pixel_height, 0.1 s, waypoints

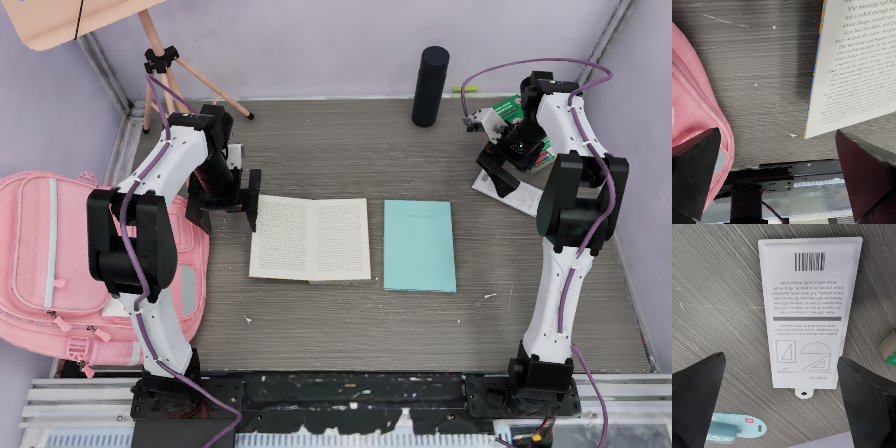R 356 897 619, -21 97 10, 57 4 82, 85. L -231 863 490, 8 100 -1, 100 -8 1, 86. Camera 967, -2 87 49, 100 2 0

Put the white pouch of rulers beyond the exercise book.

R514180050503497499501 L232226100499499500501
